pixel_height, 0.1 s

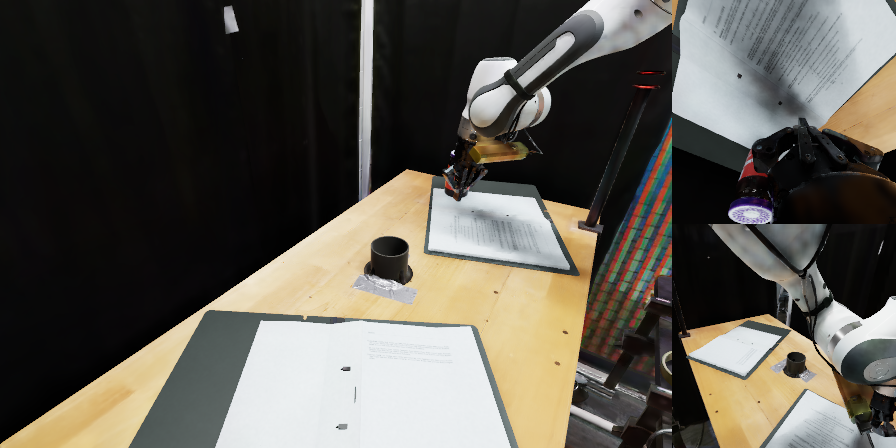R 329 416 881, -6 99 10, -95 -3 -31, 1. Camera 474, 0 50 87, 100 1 0

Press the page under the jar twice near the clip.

R459203036501501497499
